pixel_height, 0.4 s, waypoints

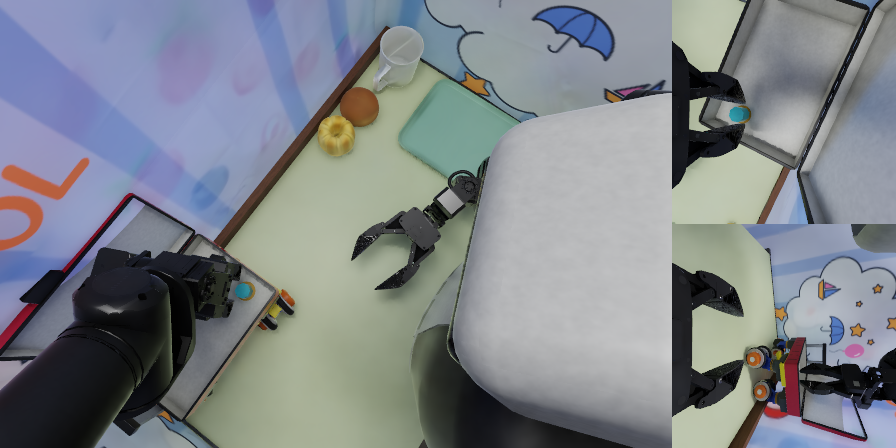R 57 772 61, -77 17 -61, -62 0 78, 69. L -184 696 26, 0 100 0, 20 0 98, 32. Camera 871, 0 98 21, 100 0 0

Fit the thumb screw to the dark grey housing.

R365273099500500500501 L229289188499437501501
